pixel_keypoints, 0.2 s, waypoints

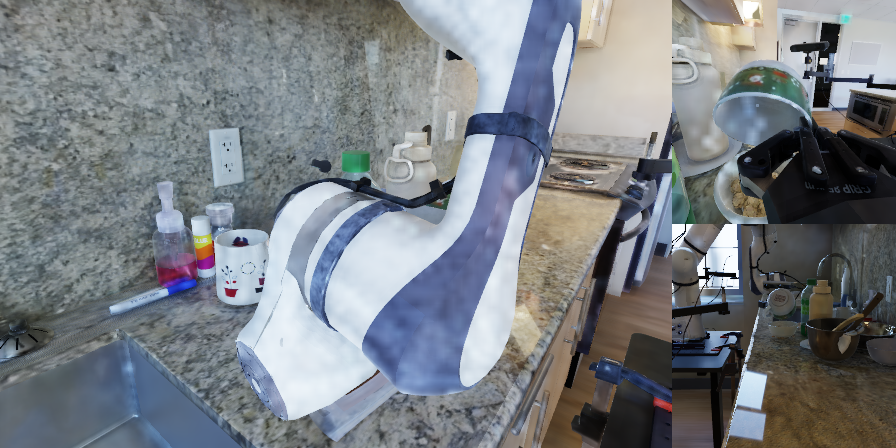R 196 34 502, 74 -25 62, 67 22 -71, 6. Camera 330, 0 -95 -32

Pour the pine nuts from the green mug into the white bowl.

R598585497645536492660542500
